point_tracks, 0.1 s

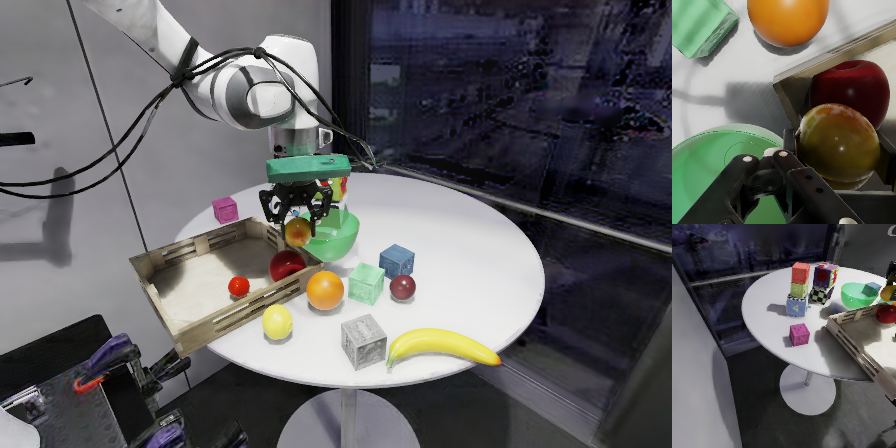R -77 18 696, -1 89 46, -97 11 -24, 56. Camera 459, -1 -88 -48
0: (295.6, 176.7, 0.641)
1: (316.5, 230.9, 0.705)
2: (279.4, 235.3, 0.687)

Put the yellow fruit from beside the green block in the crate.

0: (274.8, 171.3, 0.644)
1: (289.0, 225.7, 0.706)
2: (271.5, 228.5, 0.697)
